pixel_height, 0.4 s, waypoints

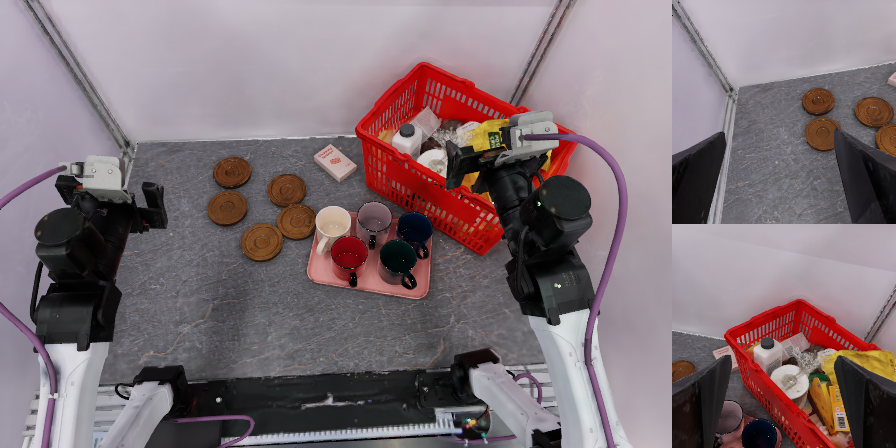R 227 485 443, -19 -12 98, 98 -12 17, 84. L -344 573 413, -5 7 100, 99 17 4, 84. Camera 967, 1 86 51, 100 -1 0

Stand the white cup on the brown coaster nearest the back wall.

L143188384500500500448
